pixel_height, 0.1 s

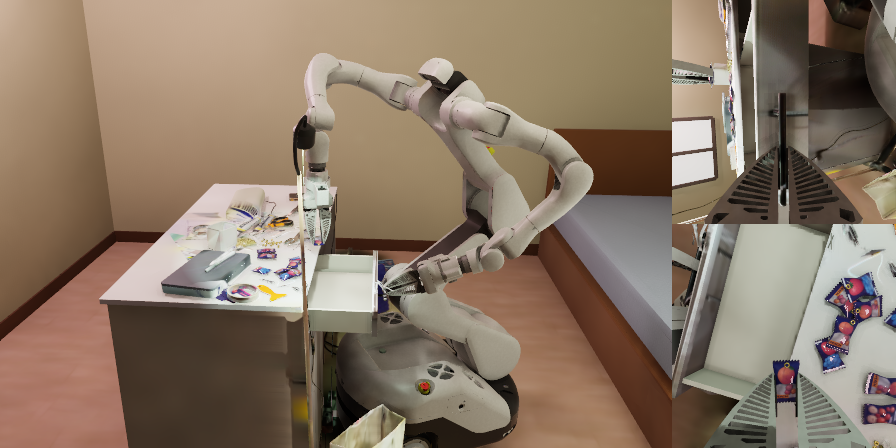R -60 726 1836, 0 100 -3, -97 -1 -22, 26. L 162 834 1684, -93 37 7, 37 93 -3, 9. Camera 896, 0 34 94, 100 0 0

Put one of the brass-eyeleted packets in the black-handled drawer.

R324244164500503500497 L387289062500500500496
